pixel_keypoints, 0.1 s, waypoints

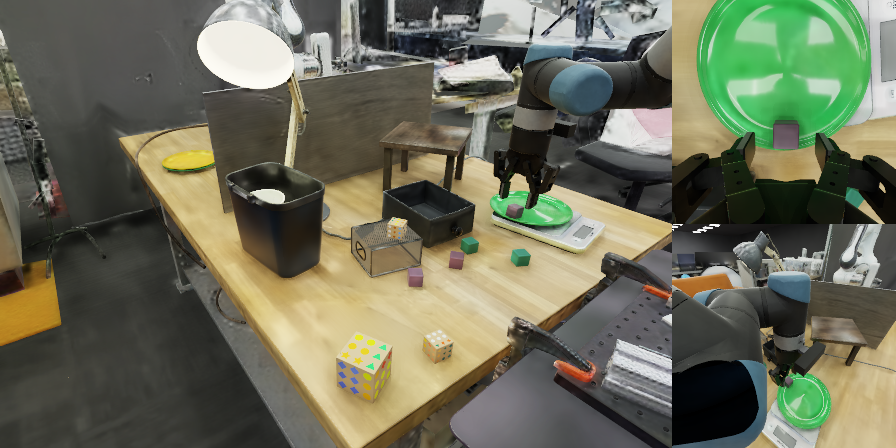R 392 -59 884, 2 87 49, 56 39 -73, 54. Camera 466, -2 -87 -48

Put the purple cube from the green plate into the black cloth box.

R690392510668464502691479516
